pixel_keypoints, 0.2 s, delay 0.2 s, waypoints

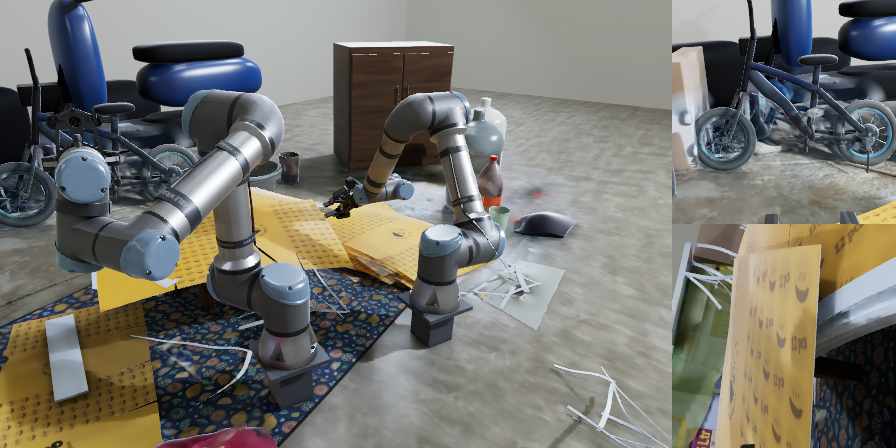R -35 -53 1797, -88 36 -31, 8 74 66, 50. L -529 -140 990, -46 -22 86, 89 -15 44, 30. Camera 922, 0 -91 -41

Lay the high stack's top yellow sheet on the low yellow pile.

R506454482478464488479476475 L249409500263399501234402499
